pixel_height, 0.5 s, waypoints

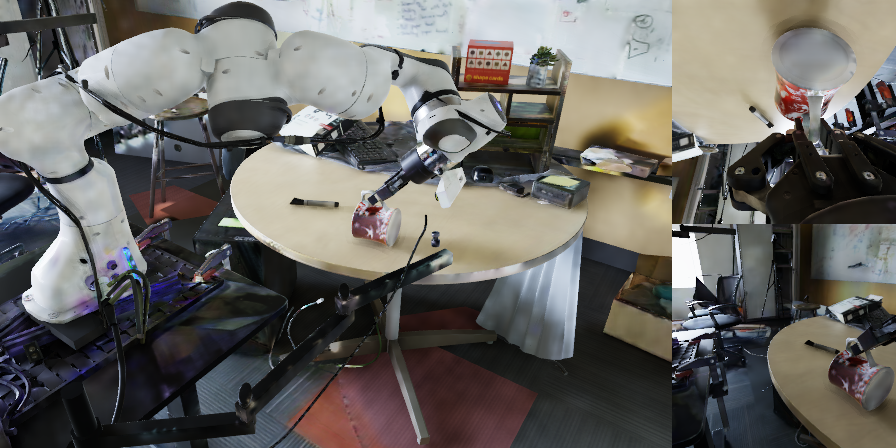R 93 539 1084, -63 71 32, -44 0 -90, 25. Camera 656, 0 49 87, 100 0 0

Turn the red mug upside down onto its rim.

R376197117500500500475
